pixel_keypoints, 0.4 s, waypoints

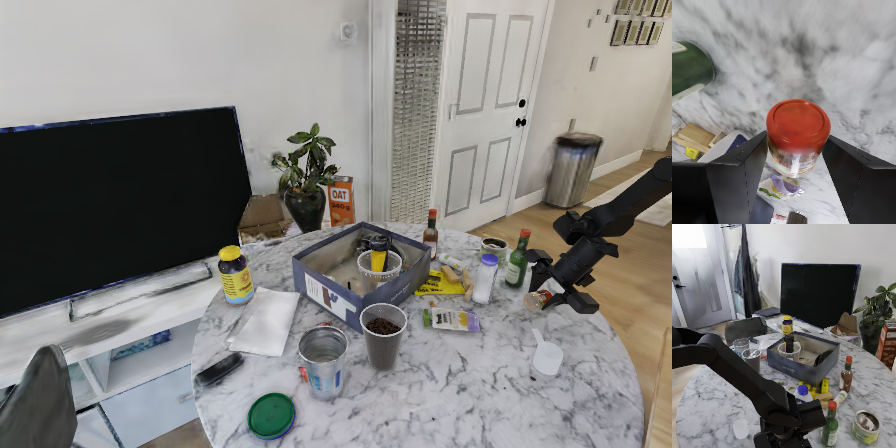R 511 189 827, -34 77 54, 23 62 -75, 40. Camera 604, -5 -90 -44

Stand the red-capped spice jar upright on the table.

R747560499706590508712599554
